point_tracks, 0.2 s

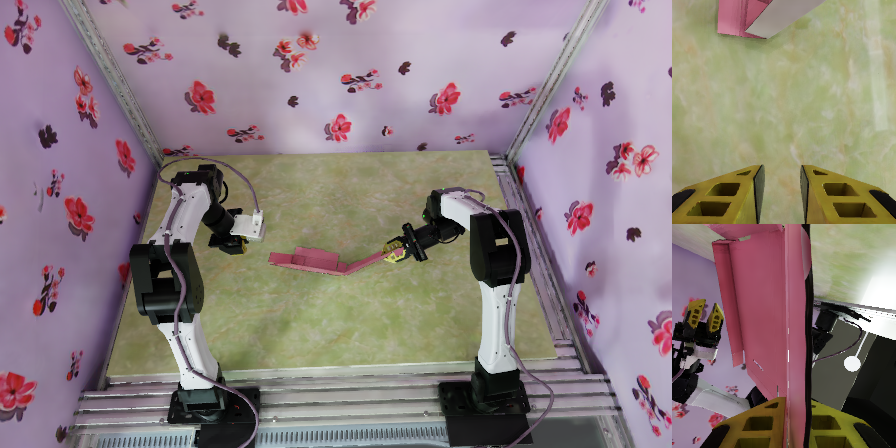R 124 79 984, -91 42 3, 41 90 -12, 2. L -234 54 994, 33 54 77, -11 84 -54, 21. Camera 986, 1 -55 -84
0: (428.6, 235.7, 0.980)
1: (383.2, 251.6, 0.985)
2: (386.9, 259.4, 0.982)
10: (217.7, 219.5, 0.901)
11: (242.3, 252.4, 0.983)
12: (246.2, 238.4, 1.005)

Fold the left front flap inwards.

0: (428.8, 238.3, 0.980)
1: (383.3, 253.4, 0.980)
2: (386.6, 260.7, 0.976)
10: (217.7, 219.4, 0.901)
11: (242.3, 252.4, 0.983)
12: (246.2, 238.1, 1.006)
